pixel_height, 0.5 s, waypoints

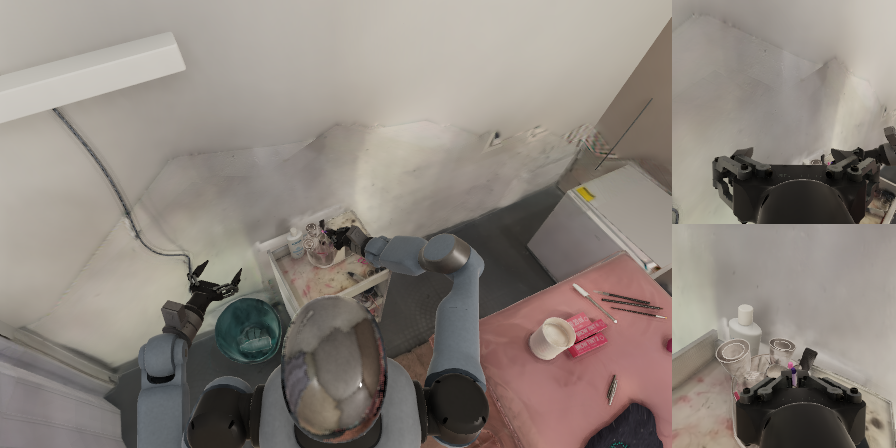R -63 1247 792, -62 52 59, 59 -19 79, 7. L -336 971 513, 26 27 93, 96 -3 -26, 103. Camera 1398, -2 83 55, 100 2 0

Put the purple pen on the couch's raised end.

R324212315500500500493
